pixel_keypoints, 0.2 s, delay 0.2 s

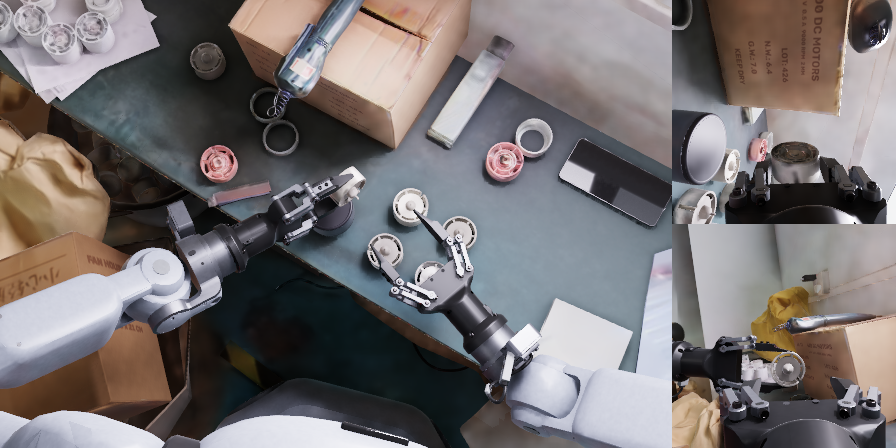R 81 10 1189, -64 -75 18, 76 -60 25, 79. L 13 -51 1211, 85 -46 26, 5 -42 -91, 52. Camera 1329, 0 -22 -97

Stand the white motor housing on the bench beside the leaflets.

R618608500532543500589476500 L457526501532456507533473476
